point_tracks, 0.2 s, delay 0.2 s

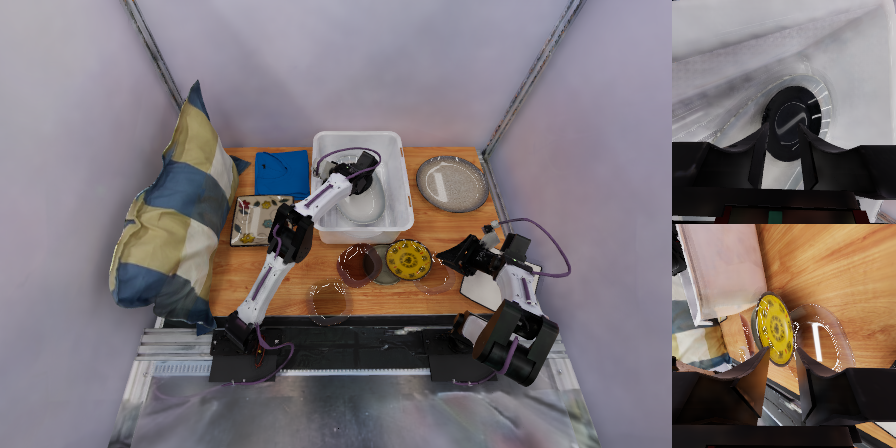R 333 104 955, -52 -26 81, 62 53 57, 35. L 17 -157 1105, -41 -28 87, 38 -92 -12, 34. Camera 963, 1 -51 -86
0: (479.5, 273.1, 0.858)
1: (440.6, 253.5, 0.939)
2: (448.3, 262.0, 0.971)
10: (356.5, 185.4, 1.001)
11: (343.6, 172.5, 1.102)
12: (337.8, 186.8, 1.108)

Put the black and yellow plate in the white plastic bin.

0: (479.5, 273.1, 0.858)
1: (440.6, 253.4, 0.939)
2: (448.3, 262.0, 0.971)
10: (356.4, 184.8, 0.994)
11: (343.6, 172.3, 1.097)
12: (337.9, 186.6, 1.102)
